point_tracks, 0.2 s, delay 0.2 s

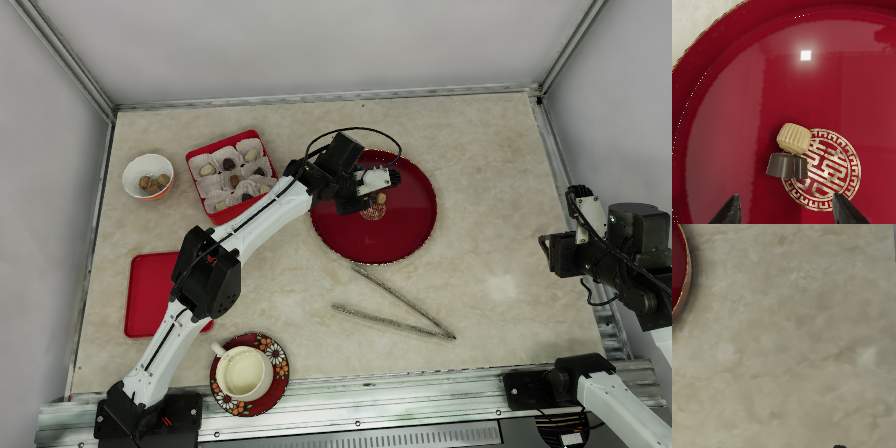R 399 28 771, -10 -26 96, 99 -13 7, 44. L 67 -69 977, 52 8 85, 17 97 -19, 48. Camera 927, 0 -40 -92
0: (603.7, 262.4, 0.656)
1: (540.2, 242.1, 0.769)
2: (573.8, 237.2, 0.773)
10: (338.4, 185.7, 0.875)
11: (368.1, 208.3, 0.970)
12: (362.7, 179.8, 0.984)

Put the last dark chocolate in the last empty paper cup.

0: (603.6, 262.4, 0.656)
1: (540.1, 242.2, 0.769)
2: (573.7, 237.3, 0.773)
10: (344.7, 189.5, 0.902)
11: (372.9, 210.8, 0.998)
12: (367.3, 183.1, 1.011)
